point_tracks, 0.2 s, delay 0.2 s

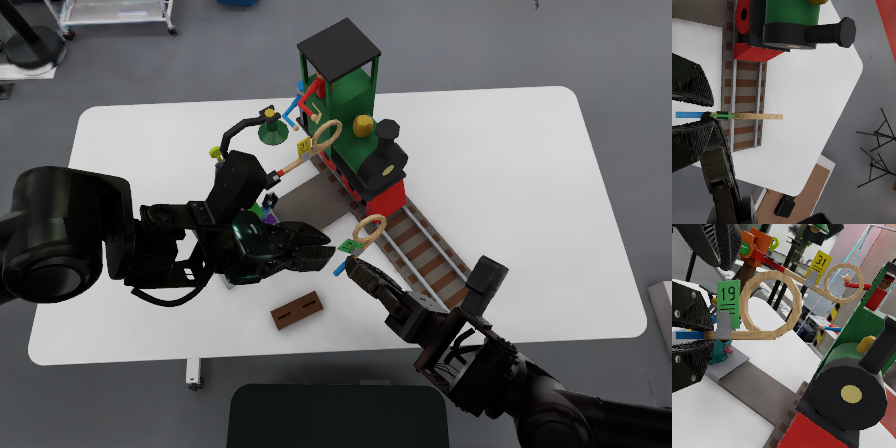R 28 63 699, -62 -50 61, 58 23 78, 8. L -15 33 644, 73 3 68, 48 69 -55, 14. Camera 856, -1 -39 -92
0: (406.9, 309.3, 0.625)
1: (348.4, 261.8, 0.688)
2: (358.0, 264.5, 0.709)
10: (256.5, 246.7, 0.562)
11: (331.3, 254.8, 0.635)
12: (320.5, 238.4, 0.653)

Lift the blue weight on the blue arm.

0: (405.2, 293.7, 0.616)
1: (346.1, 244.3, 0.673)
2: (351.8, 247.3, 0.689)
10: (231.8, 275.0, 0.580)
11: (305.4, 264.5, 0.658)
12: (292.4, 249.3, 0.674)
